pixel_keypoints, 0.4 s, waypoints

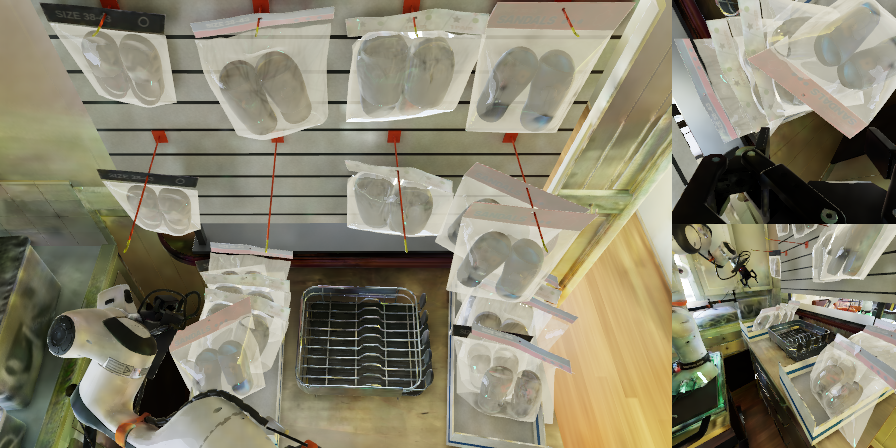R -388 239 1187, 26 14 96, -46 89 -1, 76. Camera 1504, 0 -59 -80

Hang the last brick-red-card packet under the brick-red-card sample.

R305647506345613506328672505
